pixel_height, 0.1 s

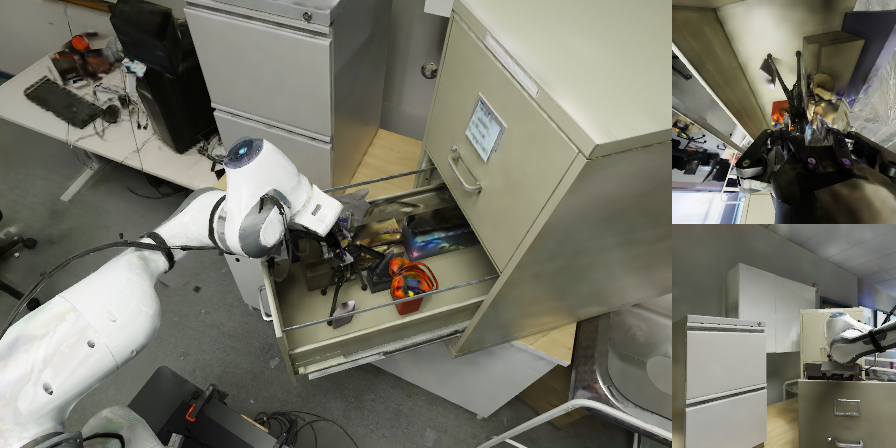R 15 749 480, 46 89 7, -11 -2 99, 47. Camera 1106, -1 81 59, 100 1 0

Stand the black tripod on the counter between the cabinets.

R347251358499500498459
